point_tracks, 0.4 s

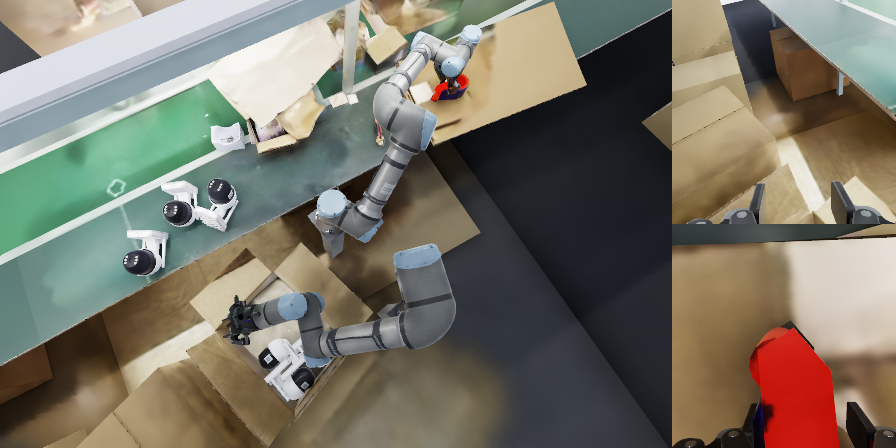R 515 -641 1520, -1 27 96, -30 -92 25, 62. L -363 345 1060, -80 37 48, -19 -91 38, 49. Camera 1419, 0 -26 -96
0: (453.6, 70.4, 1.404)
1: (447.8, 95.9, 1.510)
2: (441.2, 81.9, 1.530)
10: (250.9, 320.0, 1.003)
11: (225.8, 317.6, 1.073)
12: (227.2, 339.0, 1.047)

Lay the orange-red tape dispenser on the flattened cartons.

0: (453.4, 70.6, 1.407)
1: (446.1, 93.1, 1.516)
2: (442.3, 84.9, 1.528)
10: (250.9, 320.0, 1.003)
11: (225.8, 317.6, 1.073)
12: (227.1, 338.9, 1.047)
